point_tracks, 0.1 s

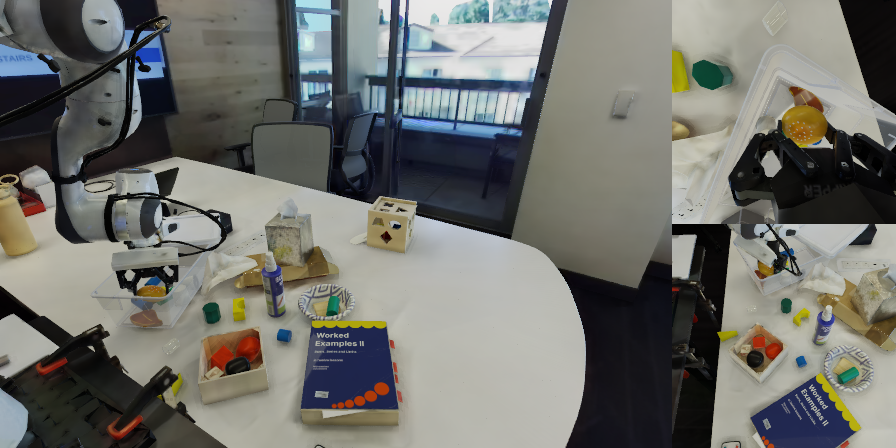R -484 188 937, -10 90 43, -93 7 -37, 70. Camera 638, -2 -90 -44
0: (146.8, 256.2, 0.886)
1: (171.2, 292.9, 0.954)
2: (133.0, 297.8, 0.920)

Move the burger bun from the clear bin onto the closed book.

0: (145.2, 229.8, 0.841)
1: (162.3, 272.1, 0.898)
2: (139.8, 274.3, 0.880)
